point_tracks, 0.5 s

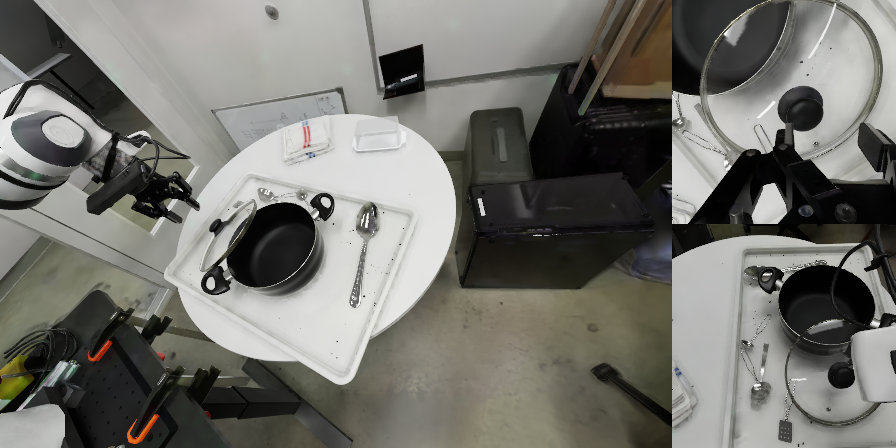R -380 -27 664, 46 56 69, -84 54 12, 57. Camera 604, -26 -54 -80
0: (142.1, 181.7, 0.581)
1: (199.3, 205.1, 0.660)
2: (176.3, 221.3, 0.669)

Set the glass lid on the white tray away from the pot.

0: (166.6, 194.8, 0.651)
1: (219.4, 211.8, 0.705)
2: (199.6, 231.6, 0.724)
